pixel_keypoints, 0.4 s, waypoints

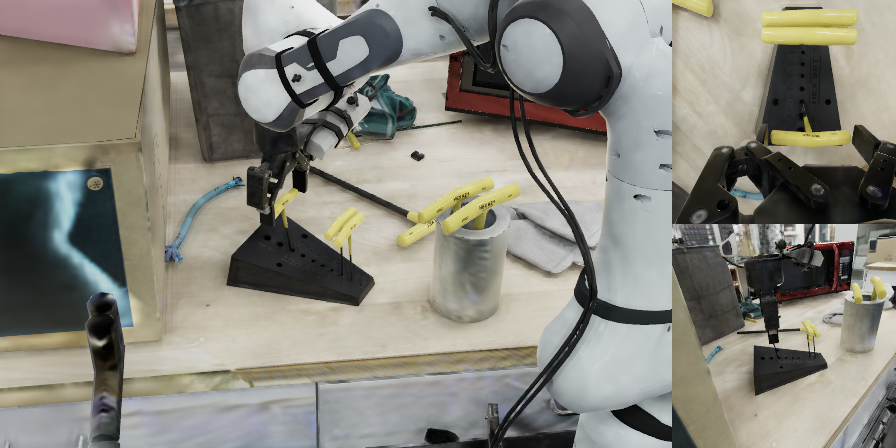R -74 -23 1469, 1 79 61, -48 54 -70, 87. Camera 996, 0 -79 -61

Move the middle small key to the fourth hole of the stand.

R472360480492438482454499478
